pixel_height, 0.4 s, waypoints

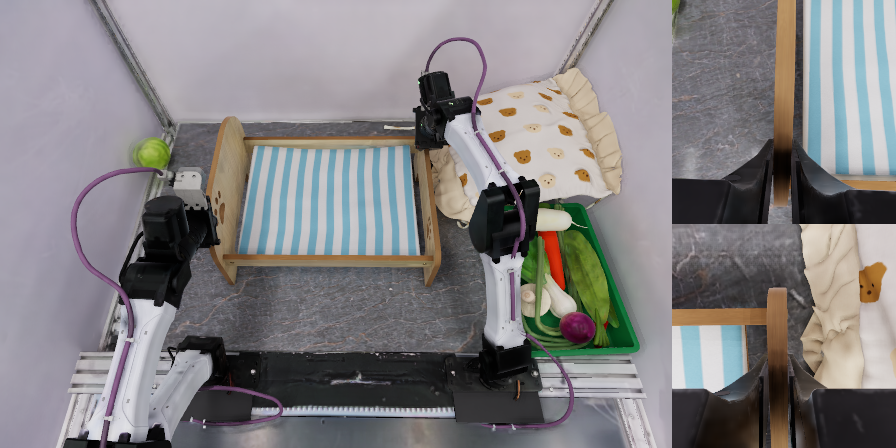R 206 815 698, 1 82 58, 100 0 -2, 12. L -283 721 429, 2 48 88, 100 0 -2, 12. Camera 949, -2 87 50, 100 3 0

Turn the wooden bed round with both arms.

R423142131506499500488 L209215232505499500488
